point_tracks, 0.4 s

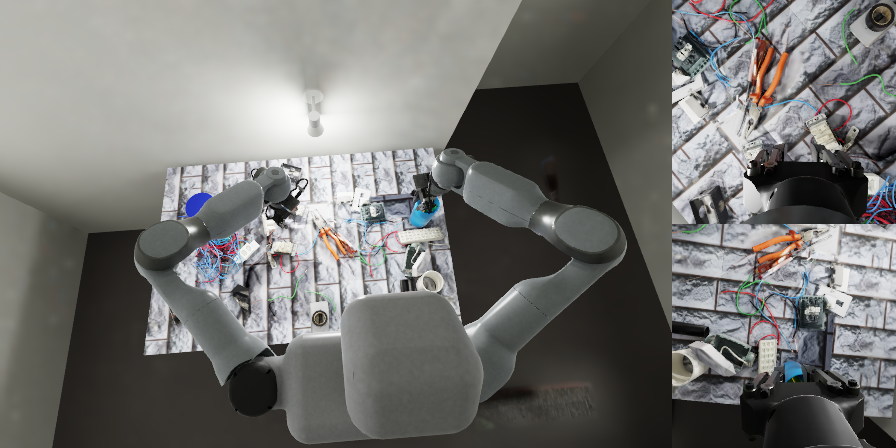R 273 -63 1206, -8 28 96, -20 -94 26, 27. L -162 -1 1264, 8 39 92, -58 77 -27, 38. Camera 1354, -1 -33 -94
0: (427.6, 192.9, 1.091)
1: (417.9, 212.0, 1.200)
2: (414.3, 199.3, 1.212)
10: (283.2, 209.3, 1.154)
11: (285.5, 229.9, 1.256)
12: (295.5, 217.4, 1.272)

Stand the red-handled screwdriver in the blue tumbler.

0: (411.6, 218.2, 1.122)
1: (393.4, 230.2, 1.231)
2: (395.2, 217.3, 1.240)
10: (283.1, 209.3, 1.154)
11: (285.4, 229.9, 1.256)
12: (295.6, 217.4, 1.272)
